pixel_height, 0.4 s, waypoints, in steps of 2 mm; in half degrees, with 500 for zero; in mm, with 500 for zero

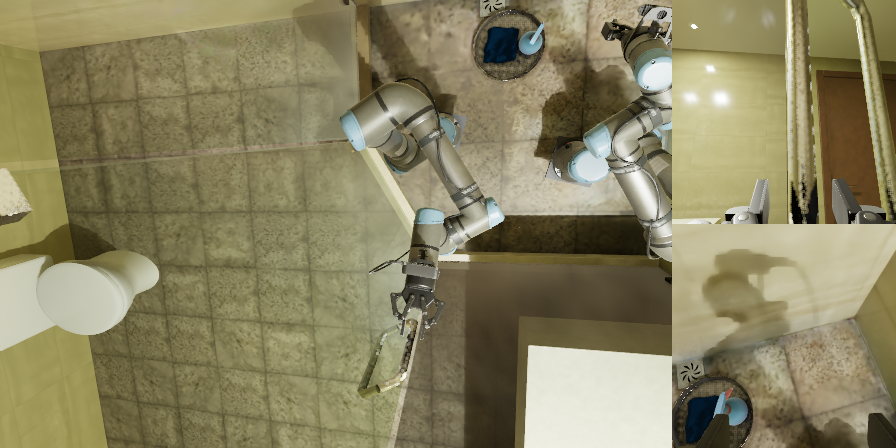R 413 1384 272, 9 87 49, 98 2 -20, 88. L -90 1012 -492, -7 -47 -88, -100 0 8, 44. Camera 2000, -27 94 -21, 96 27 0

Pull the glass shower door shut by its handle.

L415318485490497501501
